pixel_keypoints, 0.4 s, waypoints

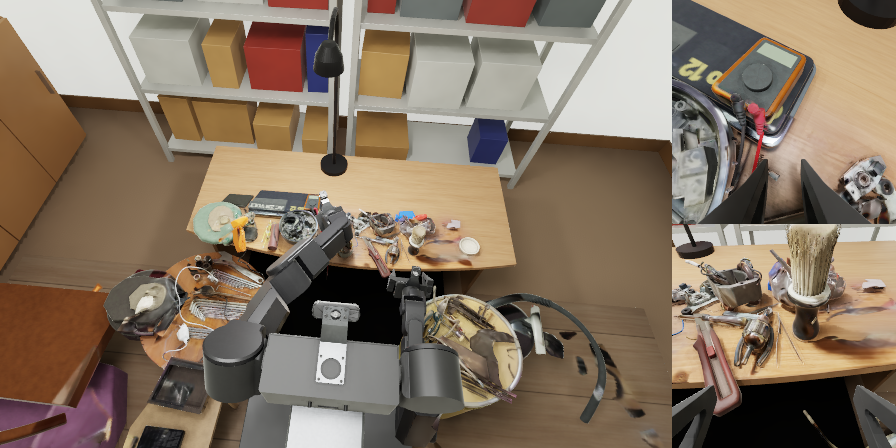R 250 173 1341, 7 -55 83, 99 11 -1, 99. L -39 -31 1485, -25 -14 96, 91 -36 19, 24. Camera 1283, 2 -56 -83

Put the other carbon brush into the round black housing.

L499498509497488509485496508
